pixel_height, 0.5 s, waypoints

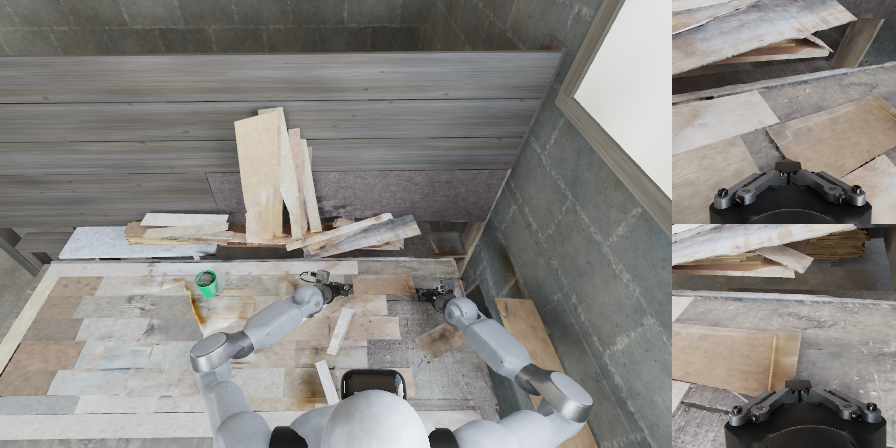R 323 1221 750, -27 66 71, 96 11 26, 0. L 63 1222 768, 55 61 57, 82 -27 -50, 0. Camera 1228, 0 74 67, 100 0 0

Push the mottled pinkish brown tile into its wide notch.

R411289007500499501500 L347284021500501499500
